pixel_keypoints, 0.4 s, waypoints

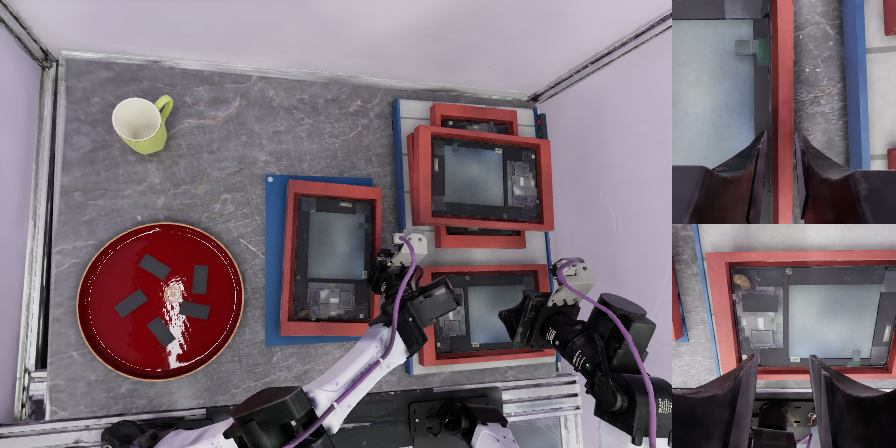R 328 162 759, -22 -38 90, 97 1 24, 39. L 92 78 893, -14 -63 76, 97 6 23, 20. Camera 900, 23 -13 -96

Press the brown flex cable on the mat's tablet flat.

R725697500663634499693632501 L544651382535578396524578400
